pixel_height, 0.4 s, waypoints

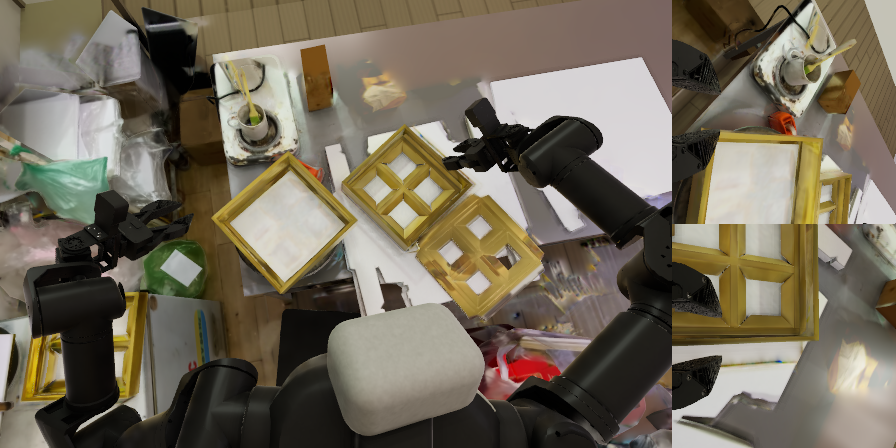R 308 960 420, -32 88 34, 73 0 69, 40. L -350 847 233, 46 68 56, 78 -1 -63, 35. Camera 1102, 0 97 23, 100 0 0

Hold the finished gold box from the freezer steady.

R451155145500500500501 L184211255500500500500
